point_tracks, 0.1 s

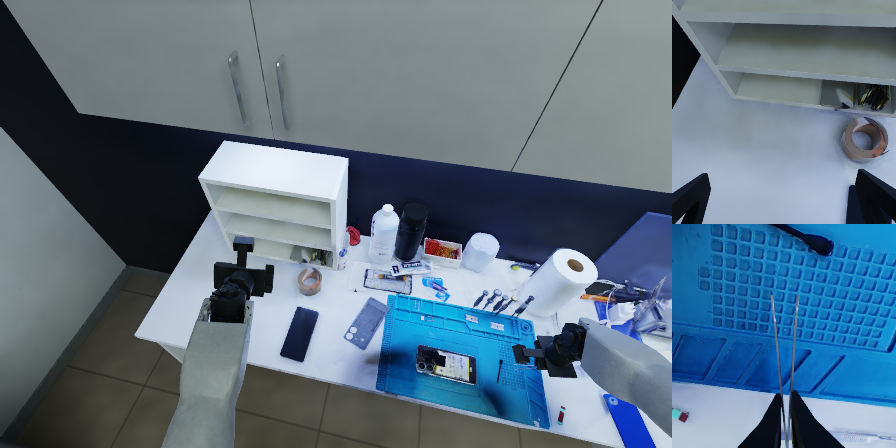R 563 392 915, 0 63 77, 6 -77 63, 6. L -220 111 837, -7 -23 97, 99 9 9, 89. Base. Camera 1002, 0 -64 -77
0: (563.2, 351.7, 0.822)
1: (541.7, 371.4, 0.906)
2: (538.6, 361.5, 0.923)
10: (238.6, 287.9, 0.721)
11: (270.8, 269.8, 0.842)
12: (226.9, 266.4, 0.832)
base: (0.000, 0.000, 0.000)

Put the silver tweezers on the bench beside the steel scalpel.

0: (587.3, 365.5, 0.800)
1: (562.5, 383.2, 0.886)
2: (560.2, 375.3, 0.898)
10: (238.6, 287.8, 0.721)
11: (270.7, 269.8, 0.842)
12: (226.8, 266.4, 0.832)
base: (0.000, 0.000, -0.001)
